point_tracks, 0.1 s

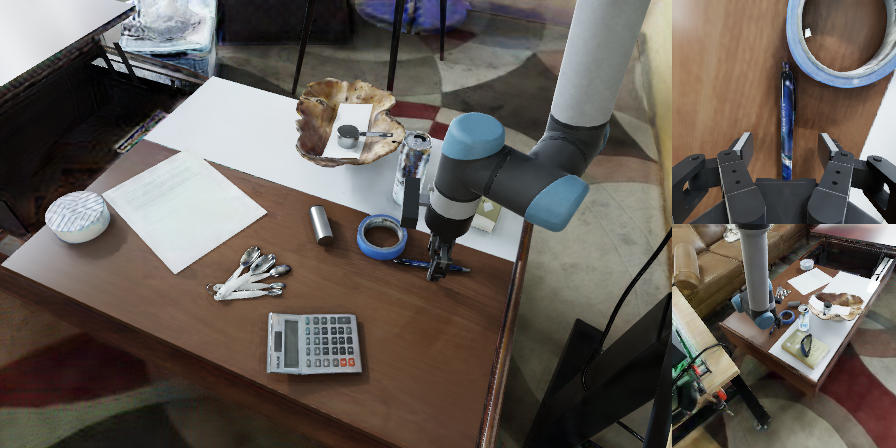R 180 66 824, -2 65 76, 16 -75 64, 58. Camera 691, 3 -65 -76
0: (448.3, 216.9, 0.733)
1: (434.0, 277.9, 0.799)
2: (434.8, 243.7, 0.849)

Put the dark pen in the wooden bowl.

0: (448.2, 216.7, 0.735)
1: (433.7, 277.4, 0.802)
2: (434.6, 243.2, 0.852)
